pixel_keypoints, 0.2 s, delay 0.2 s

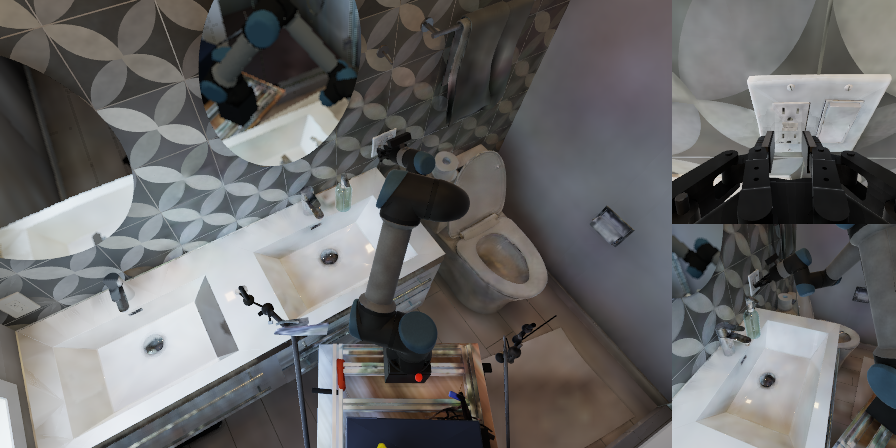R 193 -303 1750, -42 -32 85, 87 -42 27, 26. Camera 1472, 0 -53 -85

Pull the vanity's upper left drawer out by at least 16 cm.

R567398486544394485557386487
